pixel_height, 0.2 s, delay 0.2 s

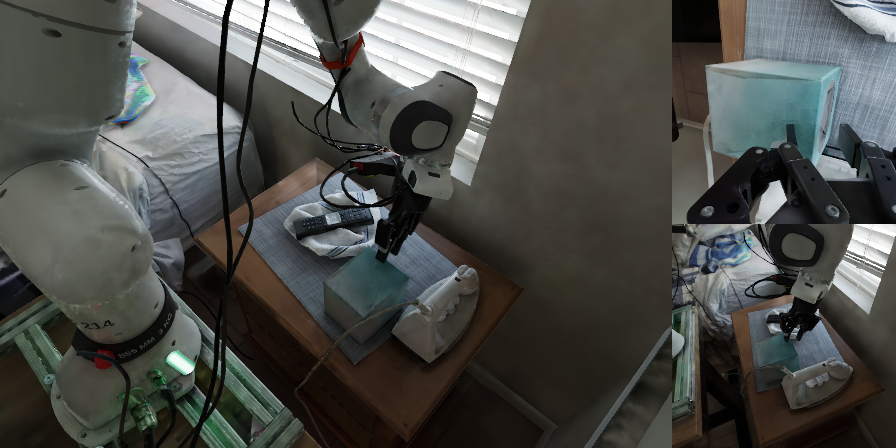R 101 664 501, -26 92 -31, 62 40 67, 42. Camera 792, 0 76 66, 100 0 0

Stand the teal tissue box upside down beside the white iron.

R388252128504500500501
